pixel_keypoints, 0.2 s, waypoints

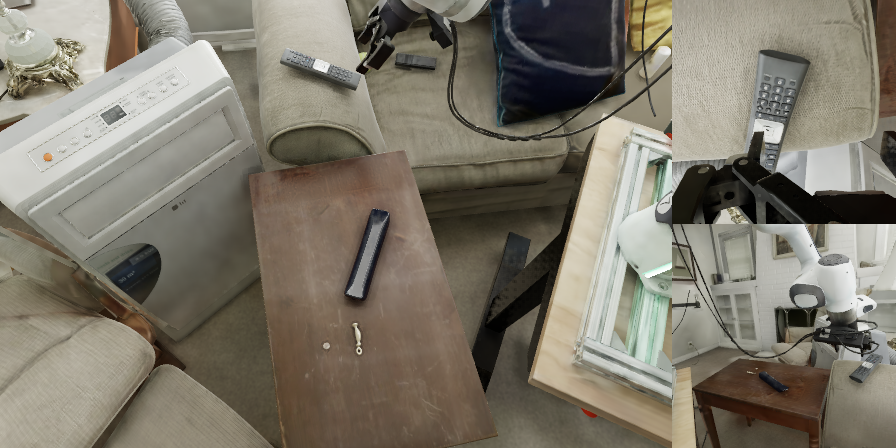R 52 -354 923, -49 36 79, -6 89 -44, 80. Camera 890, 0 -45 -89

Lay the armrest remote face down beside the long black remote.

R557185514527224514523270517
